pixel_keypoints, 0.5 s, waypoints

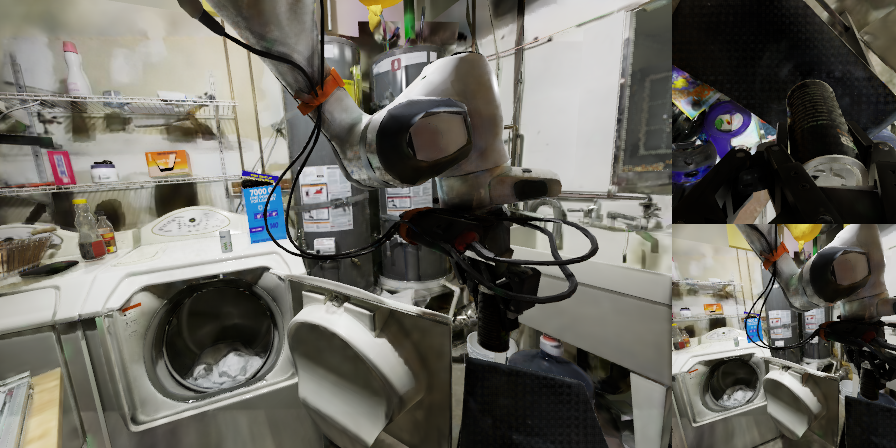R 232 132 395, 28 94 20, -23 -14 96, 42. Camera 256, -7 -98 -16

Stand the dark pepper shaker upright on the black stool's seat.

R668589557687700605674687505
